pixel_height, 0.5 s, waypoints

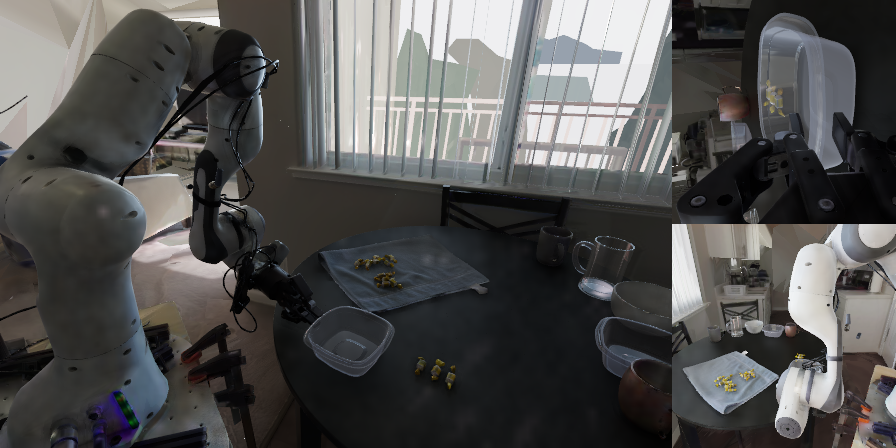R -43 517 666, 76 29 -58, -24 96 17, 30. Camera 570, 0 39 92, 100 -1 0

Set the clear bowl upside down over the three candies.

R318318049502498501471
